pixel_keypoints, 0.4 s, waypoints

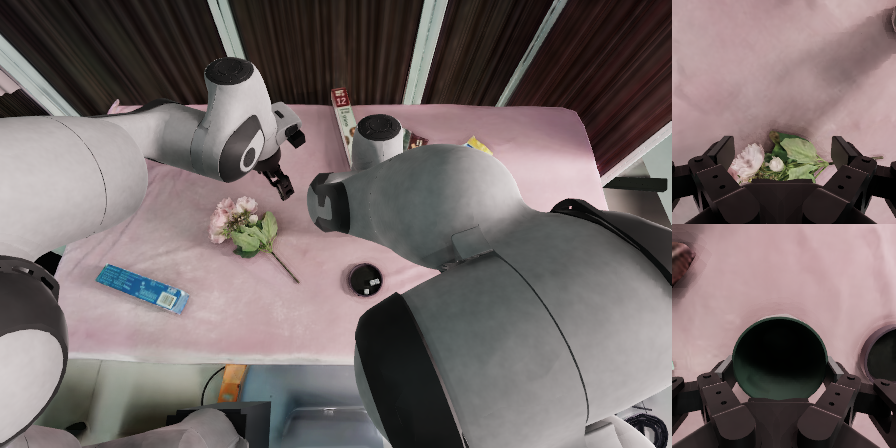R 80 -16 870, 3 43 90, 0 90 -43, 73. L -143 -94 817, 3 39 92, 65 69 -32, 85. Camera 857, -3 -40 -91

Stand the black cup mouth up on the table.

R533455518530475507531504528 L428392504452459504427418502
